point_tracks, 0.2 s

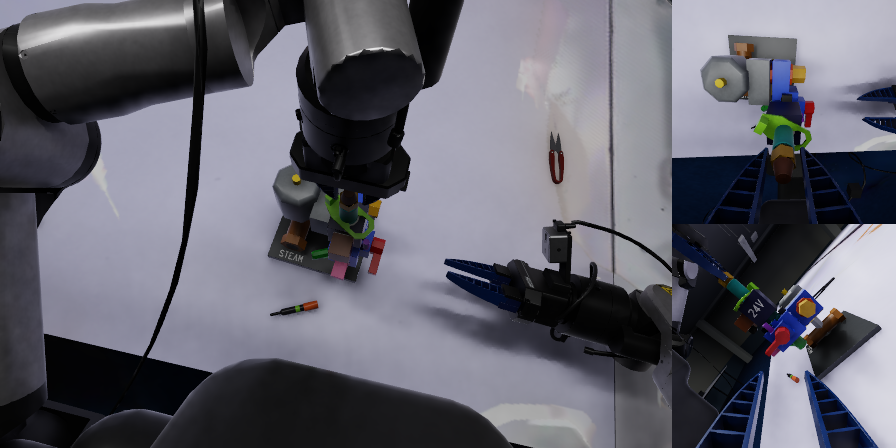R 173 71 676, -95 -29 6, 16 -33 93, 40. L 17 -32 552, 2 37 93, 98 19 -10, 32. Camera 776, 0 -37 -93
0: (533.9, 297.0, 0.669)
1: (455.5, 281.6, 0.648)
2: (452.4, 264.0, 0.704)
10: (350.8, 143.7, 0.441)
11: (371.0, 201.4, 0.549)
12: (328.9, 193.3, 0.554)

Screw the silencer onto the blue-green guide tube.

0: (533.8, 297.1, 0.669)
1: (455.4, 281.7, 0.648)
2: (452.3, 264.0, 0.704)
10: (350.0, 142.8, 0.440)
11: (370.4, 192.2, 0.553)
12: (328.0, 201.0, 0.550)
